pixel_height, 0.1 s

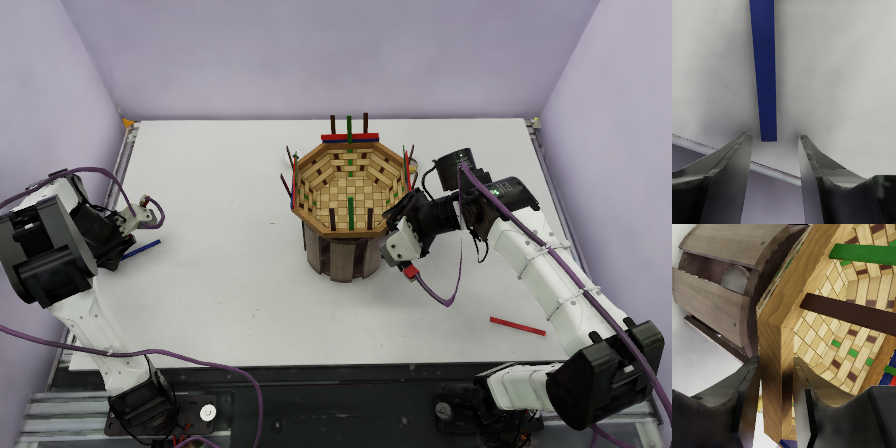R 103 689 456, -71 69 17, -53 -67 52, 19. L -499 912 497, 20 98 9, 52 -3 -85, 31. Camera 927, 1 84 55, 100 -1 0

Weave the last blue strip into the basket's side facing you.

R386219247501497506481 L113260012502501501501
